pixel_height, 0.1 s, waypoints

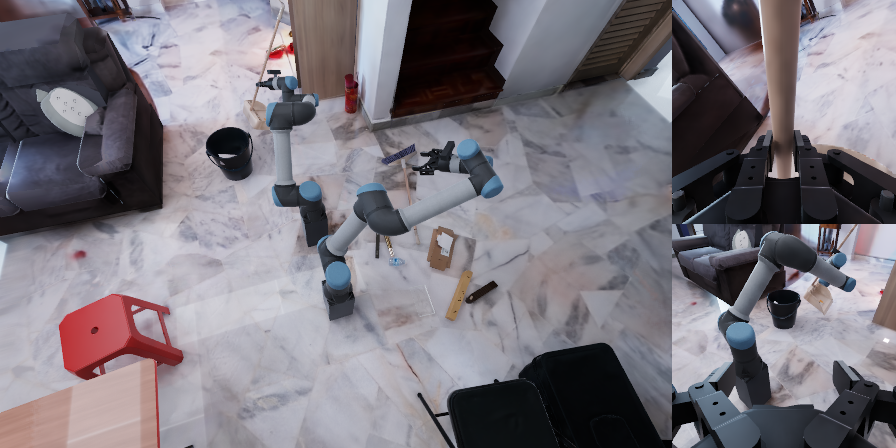R 358 1105 964, -77 43 46, 51 0 86, 85. L -489 1370 1831, -80 39 45, 59 48 65, 17. Camera 1945, 0 86 50, 100 0 0

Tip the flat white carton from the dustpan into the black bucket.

R418161839499500499499 L281089504503509493483
